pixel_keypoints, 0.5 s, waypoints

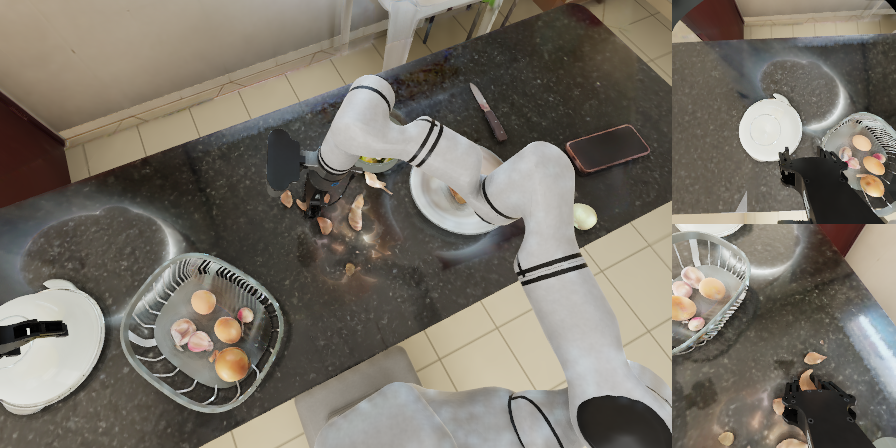R -60 -42 687, -28 29 91, -5 -96 29, 37. L -438 169 473, -7 31 95, 92 -36 18, 61. Camera 645, 0 -36 -93

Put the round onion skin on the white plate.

R485437507472479514471466498 L126679500233655501169692499
